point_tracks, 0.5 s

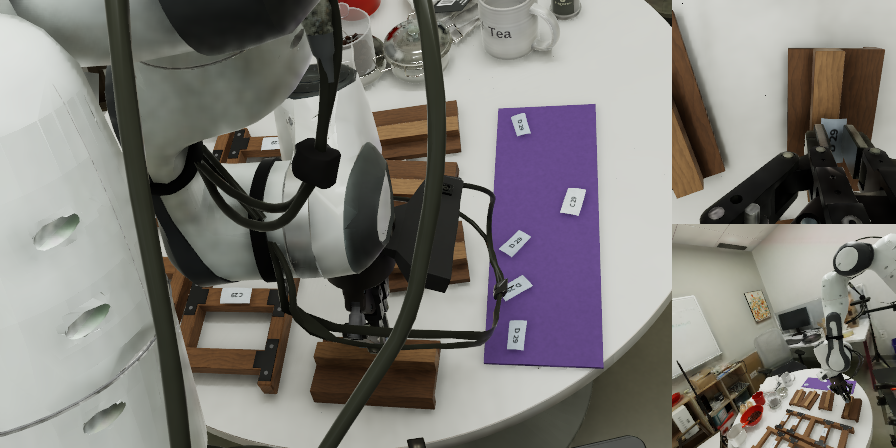R 46 123 899, 19 71 68, -20 70 -68, 18. Camera 853, -23 -57 -79
0: (358.3, 261.6, 0.818)
1: (380.3, 322.5, 0.912)
2: (374.7, 349.6, 0.886)

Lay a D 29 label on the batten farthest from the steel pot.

0: (350.9, 267.0, 0.829)
1: (372.8, 329.6, 0.920)
2: (368.8, 349.2, 0.901)
